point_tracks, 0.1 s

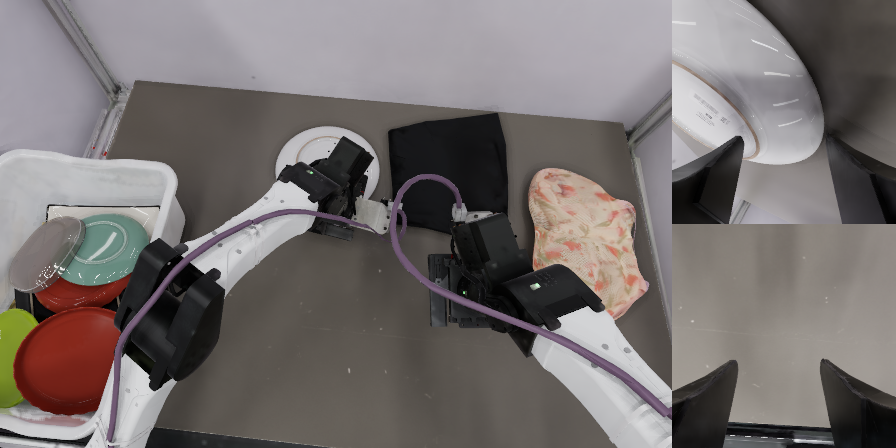R 192 132 667, 0 7 100, 100 -1 0, 69. L -33 -48 838, 10 -1 99, -24 97 3, 70. Camera 770, 1 -41 -91
0: (486.8, 321.0, 0.547)
1: (431.1, 309.5, 0.667)
2: (488.5, 308.9, 0.667)
10: (309.1, 195.5, 0.718)
11: (313.8, 221.5, 0.839)
12: (324.8, 176.8, 0.836)

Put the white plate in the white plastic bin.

0: (487.0, 321.0, 0.547)
1: (431.2, 309.5, 0.667)
2: (488.3, 308.9, 0.667)
10: (308.4, 196.5, 0.726)
11: (312.5, 223.3, 0.846)
12: (323.6, 178.9, 0.845)
